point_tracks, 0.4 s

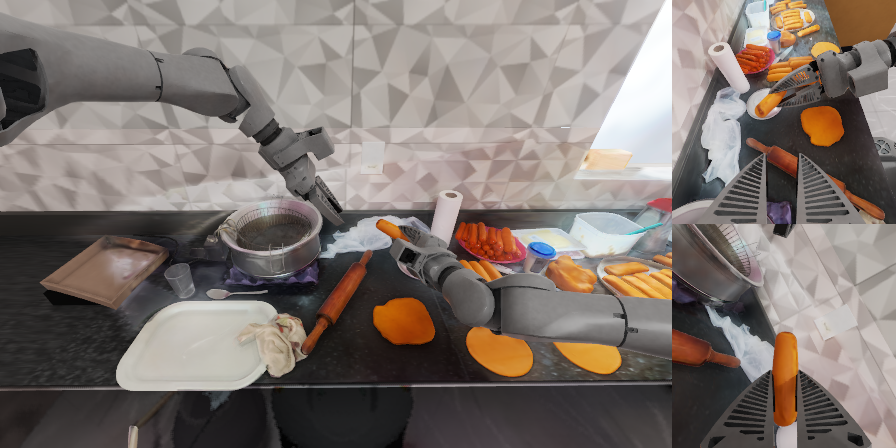R 174 31 743, -19 -31 93, 41 -89 -21, 29. L 3 -25 675, 55 63 55, 2 65 -76, 39. Base. Camera 620, 0 -84 -55
0: (420.4, 253.0, 0.631)
1: (395.4, 243.0, 0.749)
2: (403.6, 227.3, 0.738)
10: (307.9, 179.5, 0.609)
11: (337.4, 221.7, 0.653)
12: (336.8, 207.1, 0.697)
base: (0.000, 0.000, 0.000)

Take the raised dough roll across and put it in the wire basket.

0: (396.8, 259.5, 0.618)
1: (368.8, 243.2, 0.725)
2: (371.8, 227.7, 0.706)
10: (307.8, 179.5, 0.609)
11: (337.4, 221.9, 0.652)
12: (336.9, 206.9, 0.698)
